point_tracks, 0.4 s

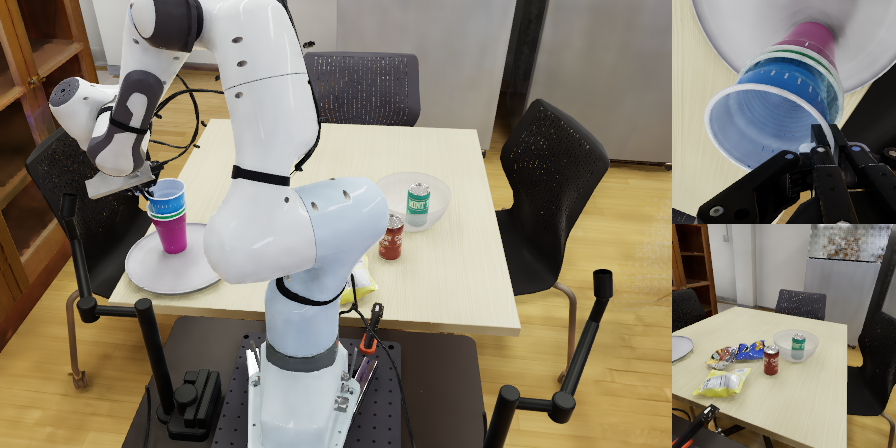R -435 -70 1352, 18 50 85, -94 34 0, 7. Camera 919, 0 -80 -60
0: (122.4, 163.4, 1.251)
1: (153.5, 191.7, 1.352)
2: (142.7, 195.7, 1.352)

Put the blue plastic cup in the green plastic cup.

0: (122.1, 167.4, 1.258)
1: (152.7, 194.8, 1.361)
2: (141.8, 198.6, 1.361)
